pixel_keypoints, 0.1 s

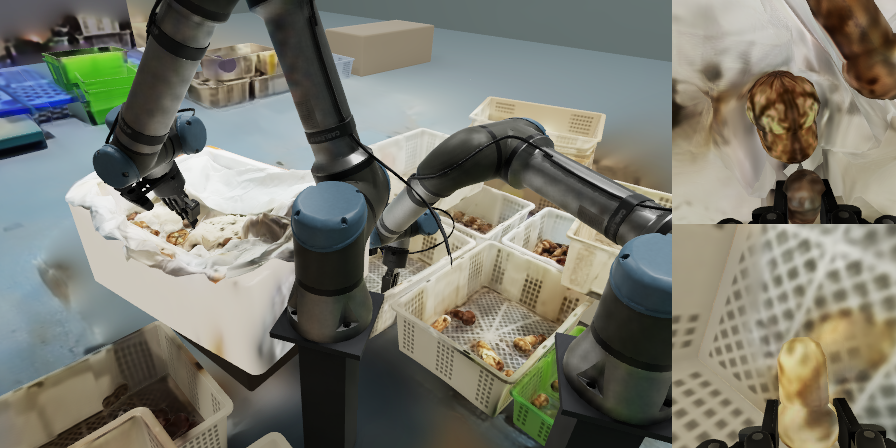R 156 242 1416, -18 98 8, 33 -2 94, 38. L -358 -7 1131, 18 67 72, -81 -32 50, 22. Camera 979, 0 -86 -52

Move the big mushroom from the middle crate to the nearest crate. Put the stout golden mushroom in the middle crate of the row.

R560542494551600499554596493 L329430480347482480356488483
